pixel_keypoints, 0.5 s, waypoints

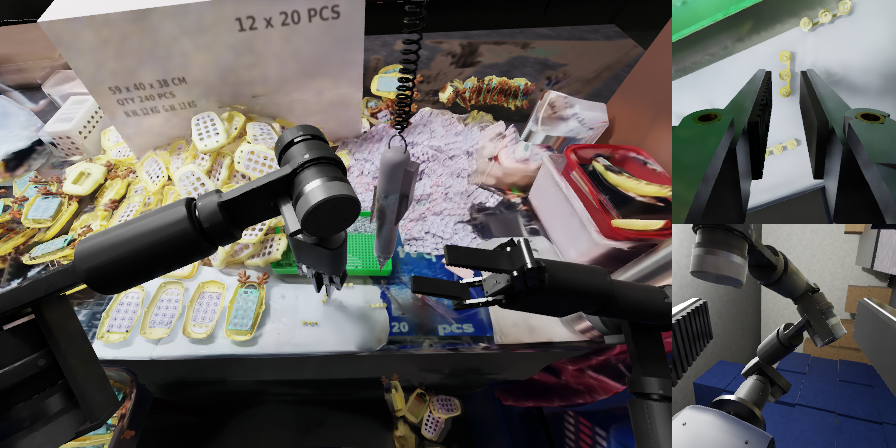R 103 52 346, -98 -16 -15, -21 52 83, 72. L -21 121 591, 4 58 81, 91 32 -27, 16. Camera 597, -4 -57 -82

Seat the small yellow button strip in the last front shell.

R686591500614540494573593505 L485555526499605521481593523
